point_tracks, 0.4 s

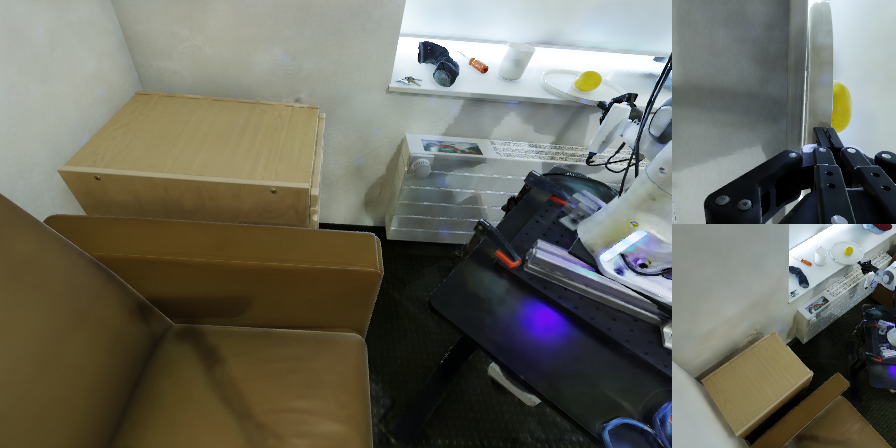R 824 -367 1006, 1 -67 74, 7 -74 -67, 0. Camera 449, 7 -68 -73
0: (628.6, 122.1, 0.917)
1: (601.1, 108.3, 1.013)
2: (605.1, 101.9, 1.000)

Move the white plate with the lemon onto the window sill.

0: (619.6, 116.0, 0.950)
1: (594.4, 103.1, 1.046)
2: (598.3, 96.8, 1.032)
